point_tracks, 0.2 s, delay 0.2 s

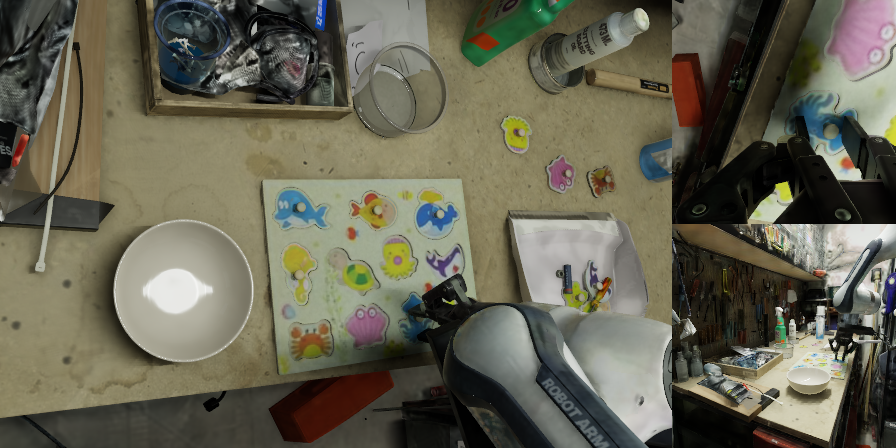R 110 124 838, -51 1 86, -33 -92 -19, 32. Camera 715, 48 -14 -87
0: (492.0, 336.2, 0.735)
1: (430.4, 341.4, 0.843)
2: (417.5, 304.1, 0.833)

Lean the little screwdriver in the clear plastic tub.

0: (549.3, 333.3, 0.717)
1: (479.1, 338.6, 0.826)
2: (466.2, 300.8, 0.816)
